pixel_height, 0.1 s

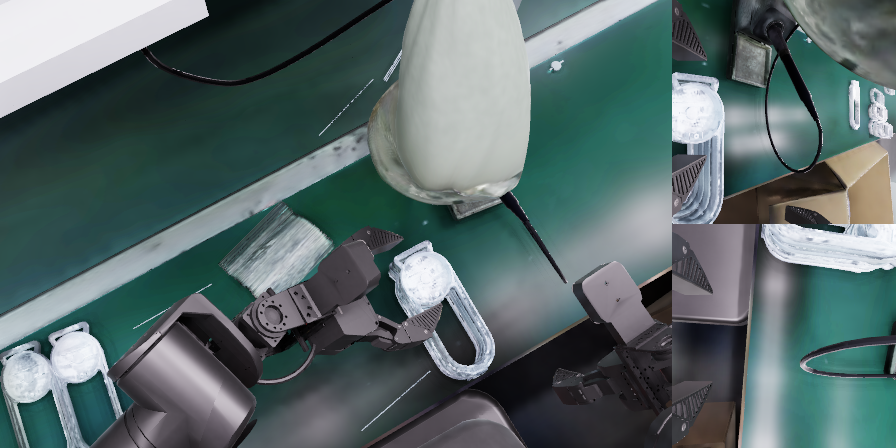R 310 1000 124, -9 98 18, 83 -2 55, 82. L 94 948 216, 67 62 40, 49 4 -87, 85. Camera 1051, 0 96 28, 100 0 0

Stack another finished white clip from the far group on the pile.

R592359050500500500501 L389279107499501500501
